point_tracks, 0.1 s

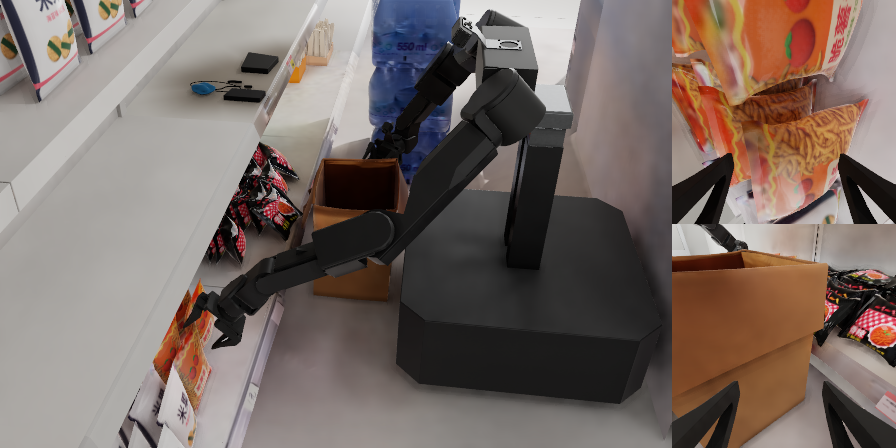R 112 -185 2248, -67 54 -50, -73 -38 57, 64. L -304 249 1617, -70 61 36, 71 62 33, 80. Camera 1371, 0 -83 -56
0: (395.7, 146.2, 2.308)
1: (381.7, 169.5, 2.225)
2: (361.6, 160.6, 2.272)
10: (236.1, 304.0, 1.574)
11: (218.2, 346.8, 1.634)
12: (184.1, 321.5, 1.601)

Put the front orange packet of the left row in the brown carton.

0: (395.7, 146.3, 2.309)
1: (381.9, 169.6, 2.224)
2: (361.4, 160.5, 2.273)
10: (236.2, 307.8, 1.575)
11: (219.0, 351.0, 1.634)
12: (184.4, 326.1, 1.601)
